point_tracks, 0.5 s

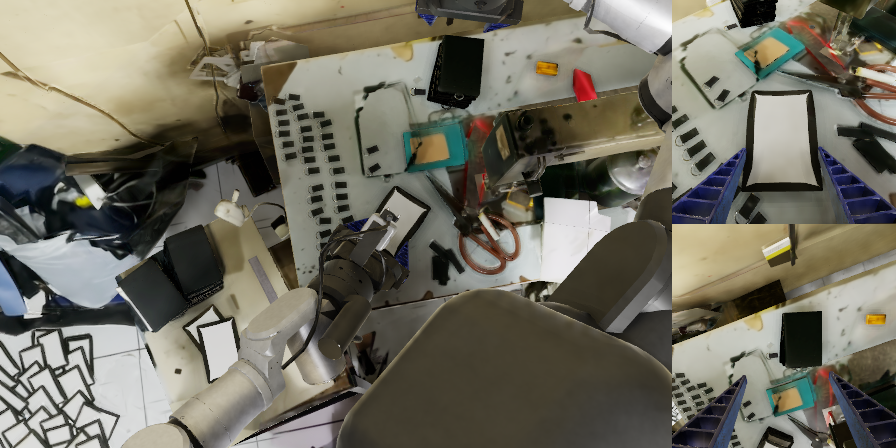R 192 -313 936, 2 -4 100, 99 13 -2, 84. L 87 16 1021, 46 -50 73, 82 56 -13, 73. Camera 1042, 0 -21 -98
0: (475.3, -2.1, 0.816)
1: (426.2, 19.6, 0.937)
2: (492.2, 27.7, 0.935)
10: (355.9, 272.9, 0.934)
11: (409.6, 248.7, 1.015)
12: (364.4, 218.1, 1.028)

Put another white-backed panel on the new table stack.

0: (475.4, -2.0, 0.816)
1: (426.1, 19.7, 0.937)
2: (492.4, 27.8, 0.935)
10: (357.9, 270.7, 0.946)
11: (408.1, 245.3, 1.028)
12: (368.5, 218.4, 1.039)
